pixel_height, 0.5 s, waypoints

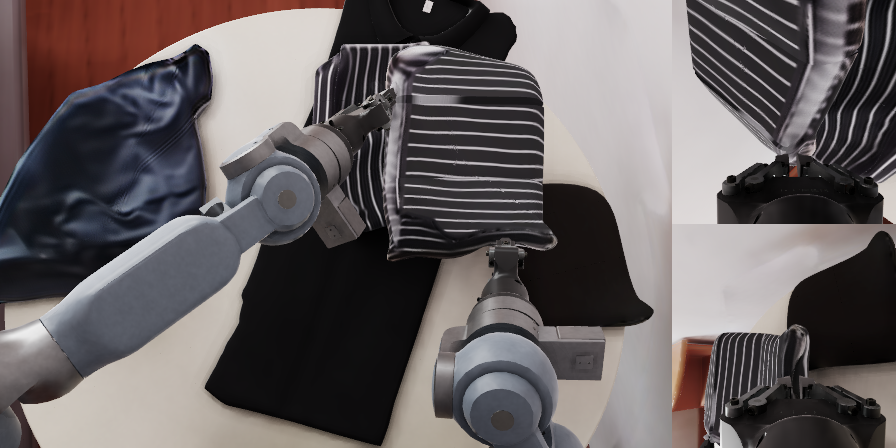R 199 946 341, 18 69 70, 4 71 -70, 9. L 68 956 549, 45 53 72, -74 67 -3, 9. Camera 1074, 0 93 36, 100 0 0

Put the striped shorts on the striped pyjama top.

R437220120499501500491 L330067114500500501491
